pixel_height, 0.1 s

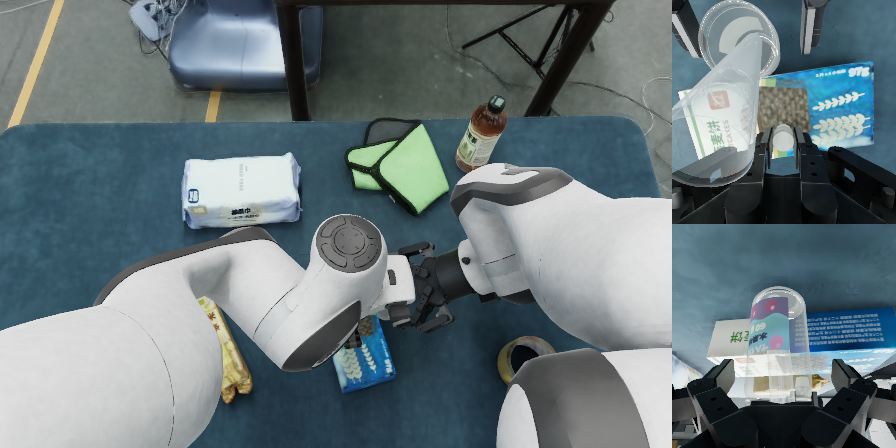R 88 805 207, -74 66 -13, 17 -1 -99, 85. L 8 782 169, 0 100 -2, 14 -2 -99, 18. Camera 885, -1 92 40, 100 1 0

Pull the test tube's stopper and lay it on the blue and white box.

R391296084500502503501 L349318088502500500482
